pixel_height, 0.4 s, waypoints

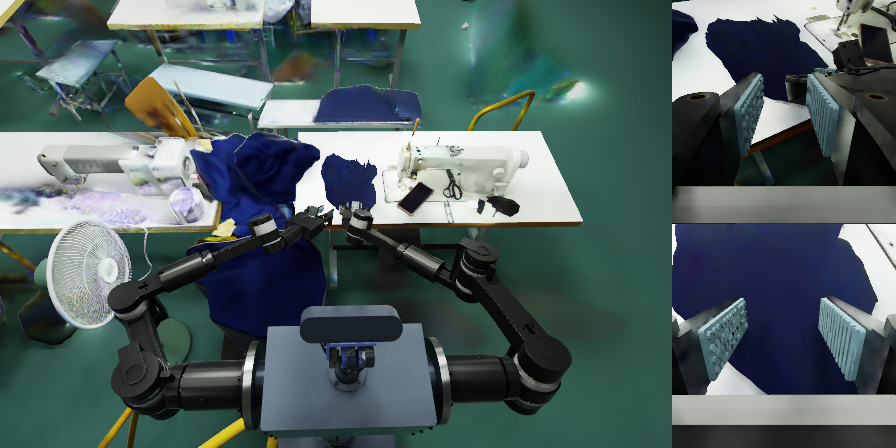R 100 1195 872, 5 59 81, 100 0 -7, 51. L -13 1066 756, 42 52 74, 89 -8 -45, 30. Camera 1234, 2 84 55, 100 -2 0

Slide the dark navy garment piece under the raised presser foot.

R356198052503473501501 L340213118501501499502
